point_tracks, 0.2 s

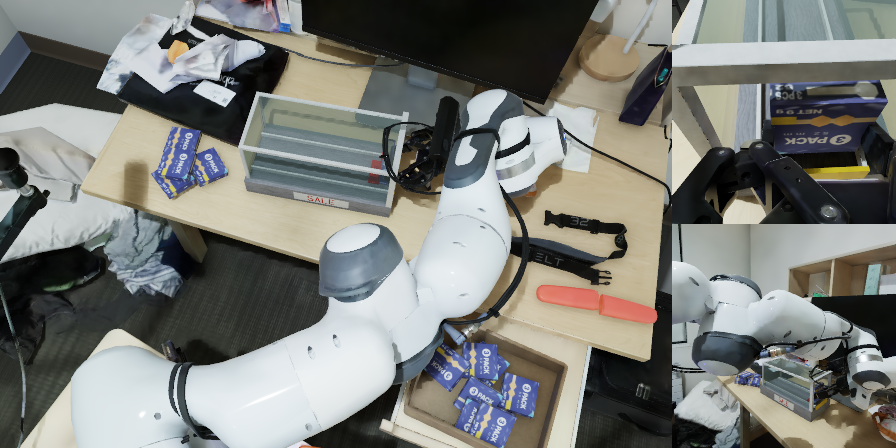R 116 -125 1203, -80 7 60, 24 -87 42, 65. Camera 1122, 0 -43 -90
0: (444.5, 155.9, 1.131)
1: (387.7, 181.3, 1.185)
2: (396.1, 147.2, 1.221)

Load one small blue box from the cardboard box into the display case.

0: (444.5, 159.4, 1.137)
1: (388.4, 185.1, 1.191)
2: (396.3, 151.0, 1.227)
